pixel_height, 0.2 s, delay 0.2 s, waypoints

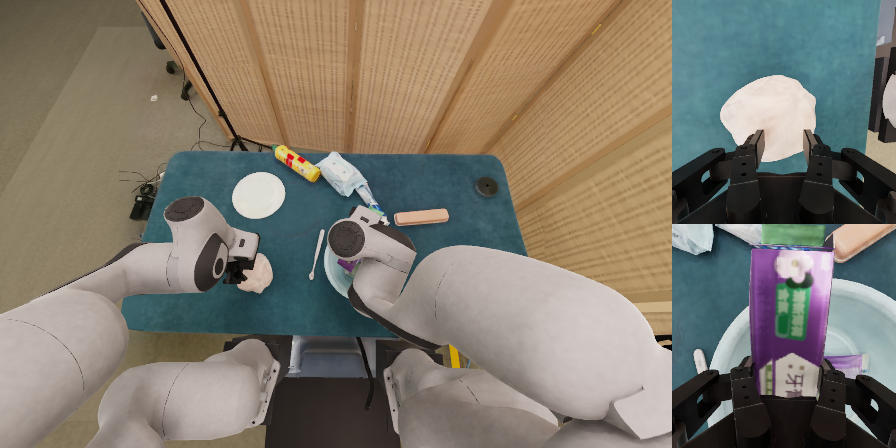R 65 734 229, 15 95 28, 86 1 -51, 50. L -282 725 139, 0 99 -16, -5 -16 -99, 38. Camera 846, -1 93 37, 100 1 0

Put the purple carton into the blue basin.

R357242104498500500499 L244270120501500500500
